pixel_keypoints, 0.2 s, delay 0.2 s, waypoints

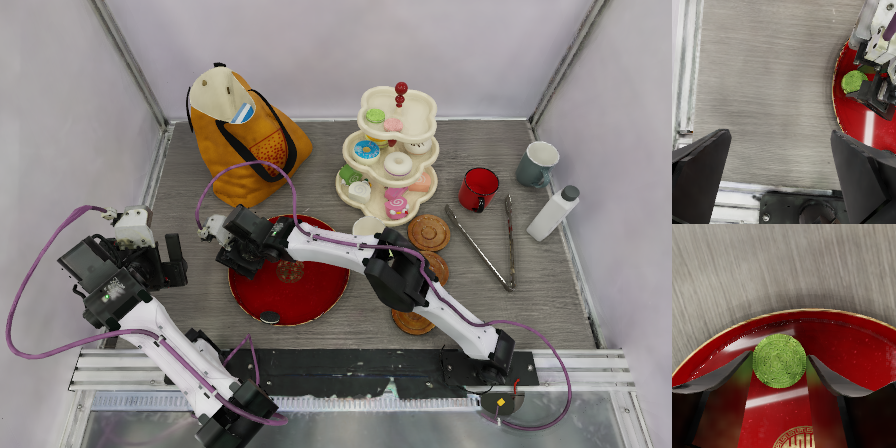R -229 96 1010, -63 23 74, 27 -83 48, 42. L -351 82 823, -5 -34 94, 100 -8 2, 82. Camera 961, -2 -50 -87

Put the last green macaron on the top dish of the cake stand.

R461503405424522414431500405 L303605500354556500299564500
